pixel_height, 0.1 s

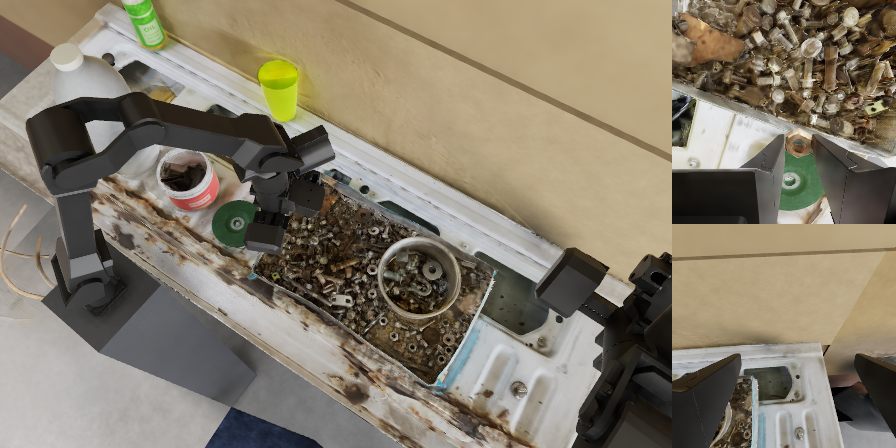R 320 525 152, 47 62 63, 80 1 -60, 86. L -106 839 387, 0 100 -1, -17 -1 -98, 17. Camera 914, 0 91 41, 100 0 0

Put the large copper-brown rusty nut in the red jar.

L259198086500505500483
